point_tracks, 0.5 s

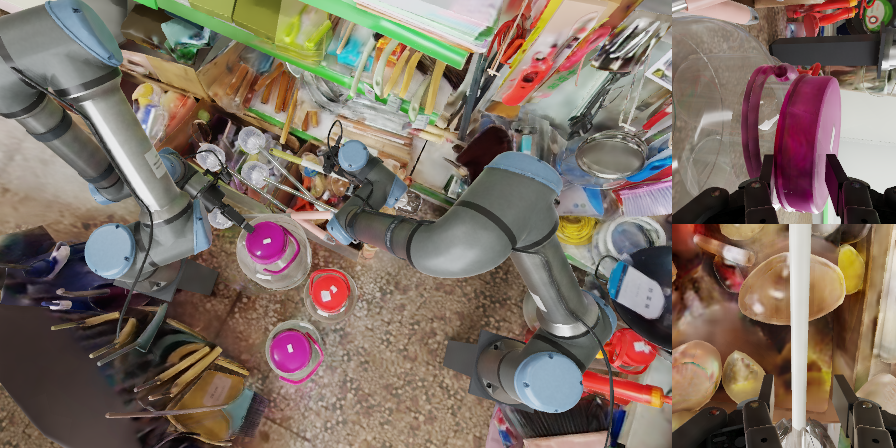R 73 -140 1291, 10 10 99, 39 -92 5, 42. L -255 15 1187, 74 64 20, 28 -2 -96, 37. Camera 1509, 0 -24 -97
0: (357.1, 171.9, 1.172)
1: (355.0, 189.1, 1.289)
2: (362.5, 171.6, 1.292)
10: (216.9, 202.9, 1.163)
11: (250.3, 229.1, 1.159)
12: (249.0, 229.3, 1.214)

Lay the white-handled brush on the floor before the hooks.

0: (355.7, 173.1, 1.194)
1: (353.9, 190.0, 1.312)
2: (361.4, 172.8, 1.315)
10: (210.3, 197.0, 1.120)
11: (244.6, 224.4, 1.134)
12: (244.2, 224.5, 1.153)
